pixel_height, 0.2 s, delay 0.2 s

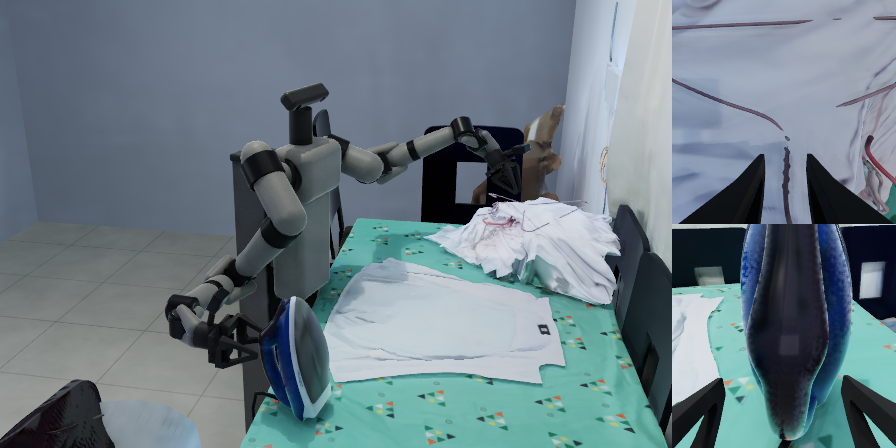R -158 752 1332, 96 5 -27, -28 2 -96, 73. L 545 664 2123, 53 74 -42, -63 1 -78, 26. Base. Camera 880, 0 34 94, 100 0 0

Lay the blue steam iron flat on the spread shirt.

R268347128499499497501 L516184232500500500501
